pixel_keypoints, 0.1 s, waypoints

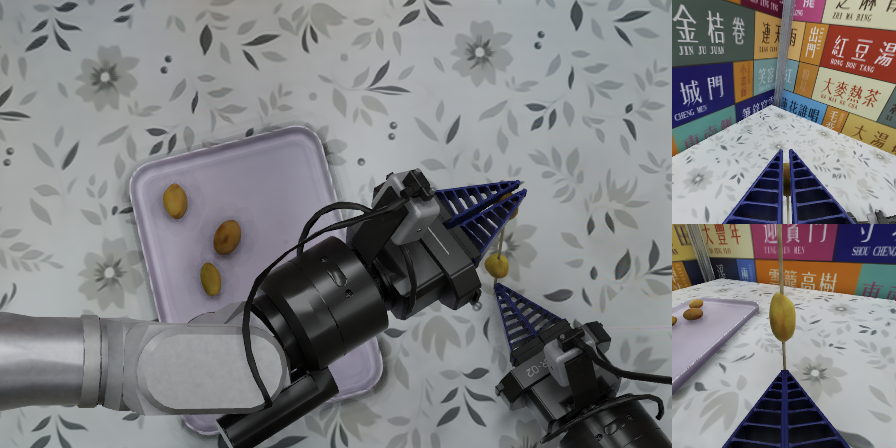R 170 70 1121, -52 -76 40, 85 -51 13, 2. L 151 -27 924, 84 -50 23, 55 75 -36, 8. Camera 1151, 0 -26 -97

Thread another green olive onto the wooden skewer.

R734743501657607501671595500 L557574512679486516663455514
